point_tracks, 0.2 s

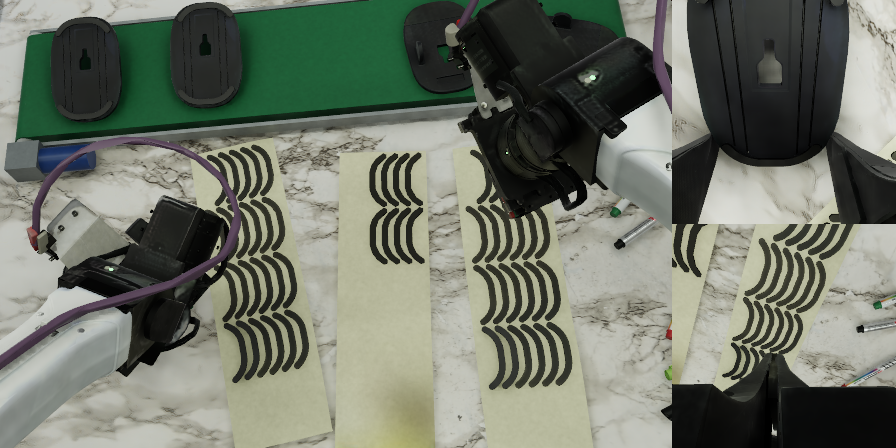R 173 -26 767, -4 8 100, 91 -40 7, 0. L -207 97 887, -40 -3 92, 62 -74 25, 80. Camera 852, -9 -38 -92
0: (557.1, 179.7, 0.648)
1: (508.6, 201.3, 0.766)
2: (527.5, 192.9, 0.768)
10: (170.4, 328.0, 0.777)
11: (177.6, 277.3, 0.899)
12: (115.8, 347.6, 0.874)

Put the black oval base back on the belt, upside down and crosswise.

0: (557.1, 180.0, 0.648)
1: (508.7, 201.6, 0.766)
2: (527.6, 193.3, 0.768)
10: (169.6, 327.3, 0.773)
11: (175.0, 278.6, 0.894)
12: (119.2, 342.0, 0.873)
